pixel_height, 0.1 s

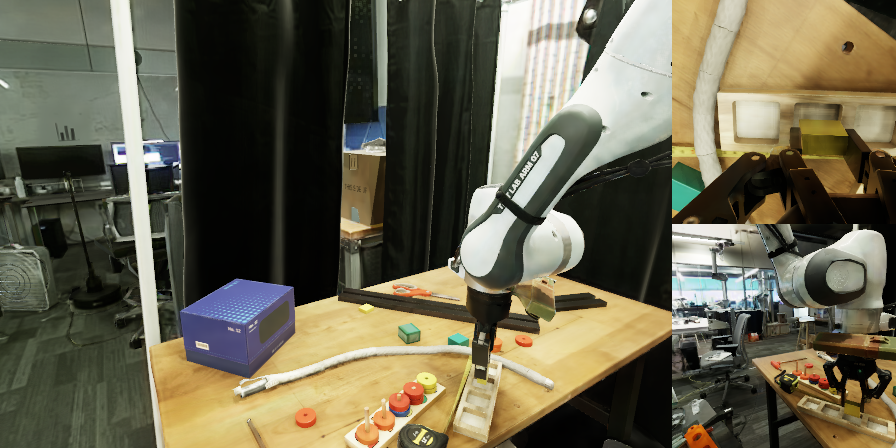R 262 440 620, 0 100 1, -48 1 -88, 32. Camera 486, -1 24 97, 100 3 0

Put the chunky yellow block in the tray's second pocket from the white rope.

R481372034500500500468
